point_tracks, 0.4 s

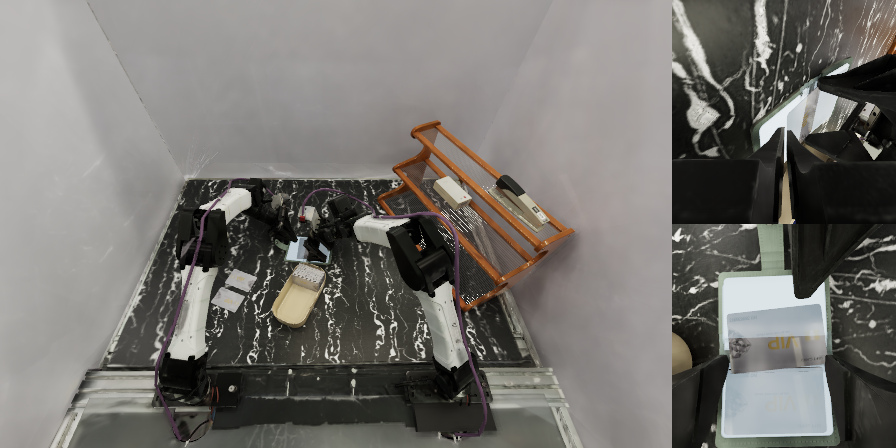R -80 74 942, -80 27 54, 16 -77 62, 86. L -144 46 970, 76 41 50, 65 -47 -60, 0. Camera 812, 1 -62 -79
0: (340.9, 237.3, 0.877)
1: (308.5, 259.5, 0.910)
2: (315.3, 233.6, 0.975)
10: (263.3, 223.0, 0.910)
11: (296.0, 236.0, 0.964)
12: (292.7, 238.6, 0.976)

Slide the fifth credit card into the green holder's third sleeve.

0: (338.4, 238.7, 0.873)
1: (305.5, 258.5, 0.910)
2: (313.7, 233.7, 0.971)
10: (264.0, 223.9, 0.910)
11: (296.5, 237.0, 0.965)
12: (293.2, 239.5, 0.977)
